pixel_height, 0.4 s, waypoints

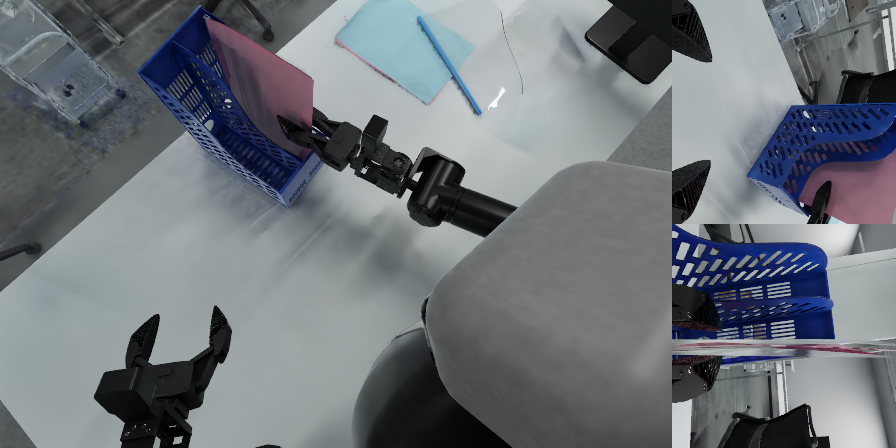R -105 700 390, -85 -1 52, 52 8 85, 21. L -250 648 2, -11 57 81, 99 0 14, 92. Camera 860, 0 98 22, 100 0 0

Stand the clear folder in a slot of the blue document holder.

R335133171500492500501 L188307213500500500499
